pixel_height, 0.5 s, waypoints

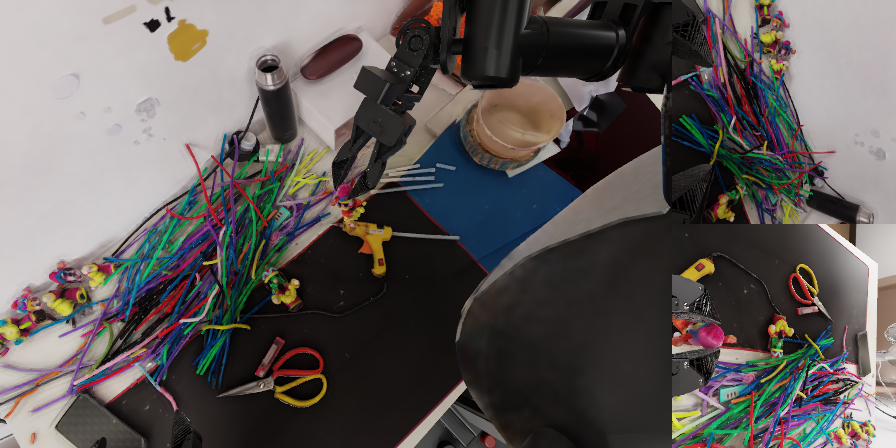R 14 593 258, -45 71 -55, -76 2 65, 24. L -255 531 -94, -27 61 75, 94 1 34, 92. Camera 754, 0 95 31, 100 0 0

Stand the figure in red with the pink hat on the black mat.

R328251133499508501494
